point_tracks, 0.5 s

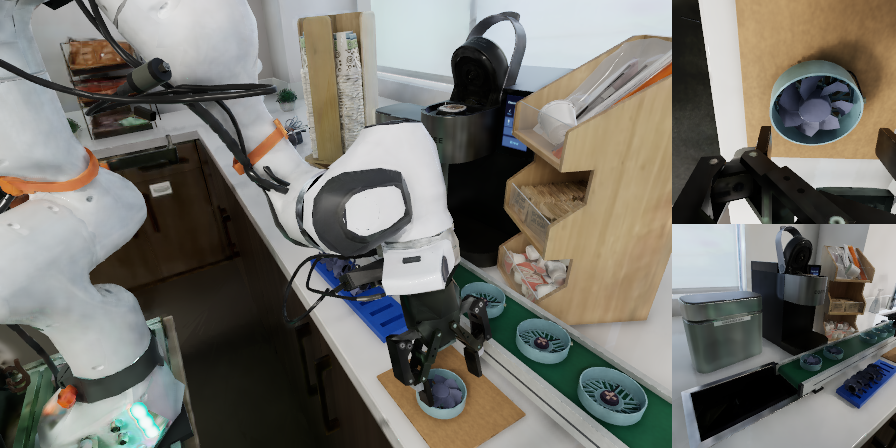R 152 212 520, 25 95 19, 87 -31 37, 75. Camera 488, -10 -87 -48
0: (433.0, 302.9, 0.497)
1: (423.5, 403.7, 0.502)
2: (478.9, 370.3, 0.538)

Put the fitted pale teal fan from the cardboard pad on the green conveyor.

0: (425.4, 295.9, 0.503)
1: (418.9, 398.4, 0.504)
2: (478.2, 360.6, 0.541)
